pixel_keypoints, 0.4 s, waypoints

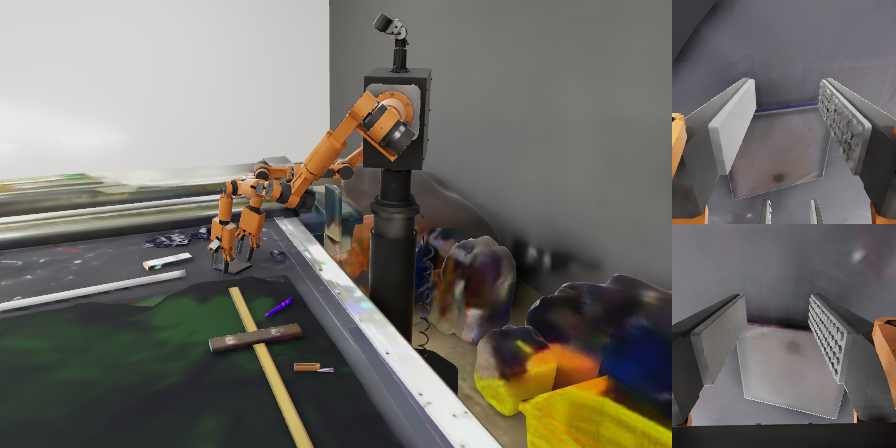R -345 116 2219, -26 88 40, 81 43 -40, 43. L -413 153 2111, -18 83 53, -80 -43 41, 43. Base. Camera 899, 0 -94 -34

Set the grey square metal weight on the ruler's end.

R416506499408546495412550503 L388524499383563495387567503 B500500500
